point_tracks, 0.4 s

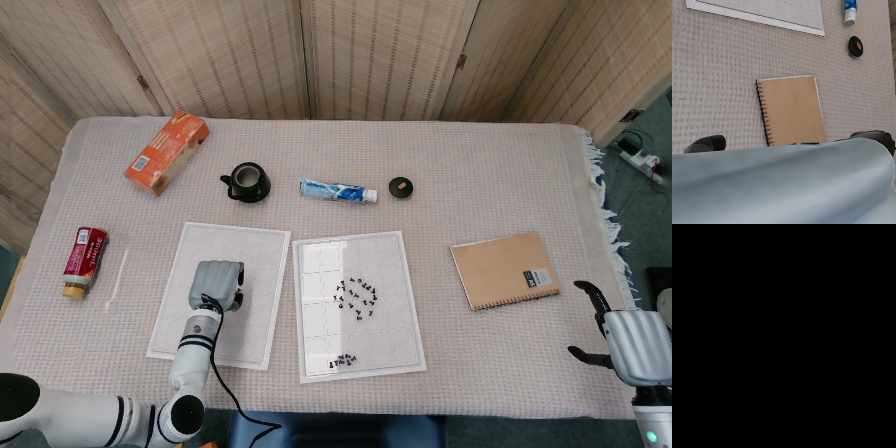R 413 161 666, -42 -11 90, 2 -99 -11, 103, tips -18 69 145, -20 159 147, -29 79 93, -42 84 75, -56 85 63. L -204 140 834, 37 30 88, -3 -94 33, 16, tips 6 98 114, 25 117 142, 24 81 82, 39 86 72, 57 83 68. Camera 875, -2 -42 -91
0: (661.1, 346.4, 0.557)
1: (575.7, 353.3, 0.673)
2: (582.2, 283.3, 0.659)
3: (-0.018, 0.069, 0.145)
4: (-0.020, 0.159, 0.147)
5: (-0.029, 0.079, 0.093)
6: (-0.042, 0.084, 0.075)
7: (-0.056, 0.085, 0.063)
10: (202.6, 279.9, 0.728)
11: (240.7, 281.1, 0.840)
12: (239.8, 298.2, 0.828)
13: (0.006, 0.098, 0.114)
14: (0.025, 0.117, 0.142)
15: (0.024, 0.081, 0.082)
16: (0.039, 0.086, 0.072)
17: (0.057, 0.083, 0.068)

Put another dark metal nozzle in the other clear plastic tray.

3: (-0.017, 0.069, 0.145)
10: (195.6, 284.8, 0.755)
11: (232.9, 282.1, 0.869)
12: (233.7, 302.0, 0.854)
